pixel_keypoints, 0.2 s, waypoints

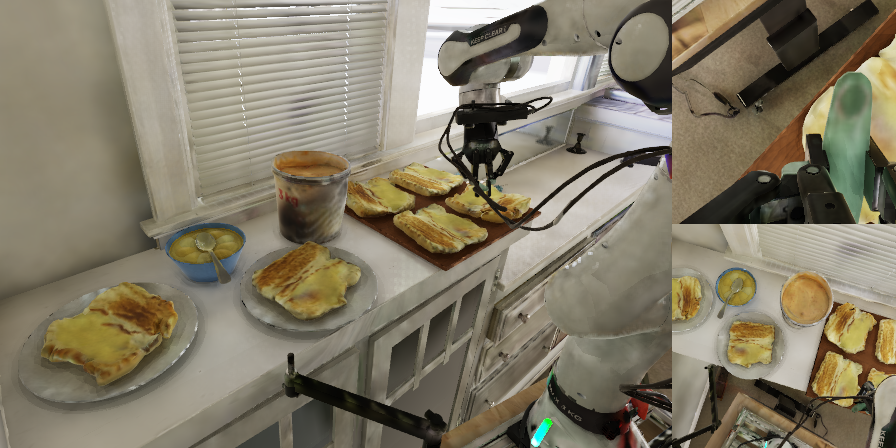R 331 -73 961, 9 99 14, -98 6 17, 21. Camera 543, 2 -86 -50

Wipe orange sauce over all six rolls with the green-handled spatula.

R651397509656475514647476510
